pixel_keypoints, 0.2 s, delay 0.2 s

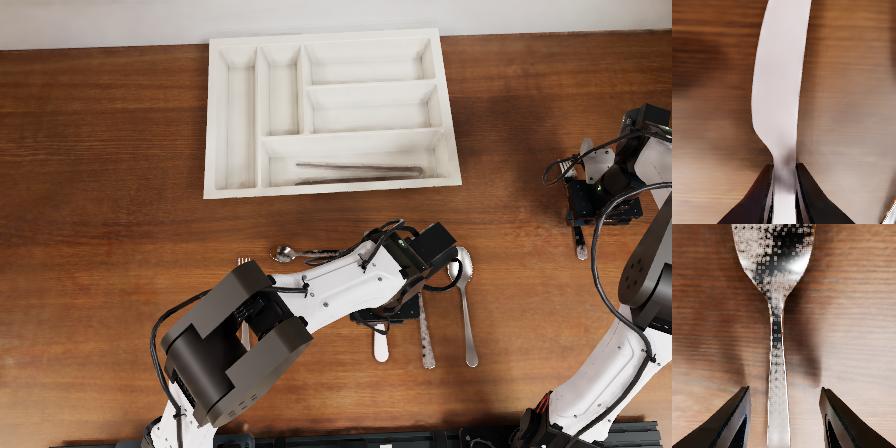R 420 -8 946, 0 37 93, 100 -3 1, 41. L 69 141 893, -1 38 93, 100 -3 3, 13. Camera 898, 0 -37 -93

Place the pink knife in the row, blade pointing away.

R774455506722500504760500504 L549601500548630500536631500
